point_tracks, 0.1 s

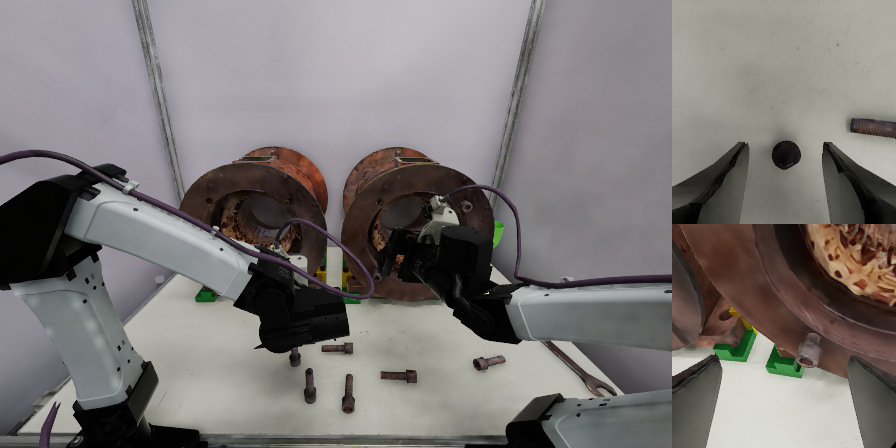R 130 71 602, -28 -35 89, 93 13 35, 74. L -90 211 554, -8 16 98, 100 -2 9, 44. Camera 500, 0 -93 -37
0: (426.2, 286.7, 0.494)
1: (376.0, 254.4, 0.585)
2: (412.5, 258.2, 0.618)
10: (286.0, 344.1, 0.436)
11: (307.4, 327.1, 0.556)
12: (275.8, 328.8, 0.551)

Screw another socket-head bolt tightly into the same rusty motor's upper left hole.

0: (444.6, 305.7, 0.437)
1: (380.2, 281.1, 0.529)
2: (419.8, 262.4, 0.554)
10: (286.1, 343.6, 0.436)
11: (307.4, 326.5, 0.557)
12: (275.5, 328.3, 0.551)
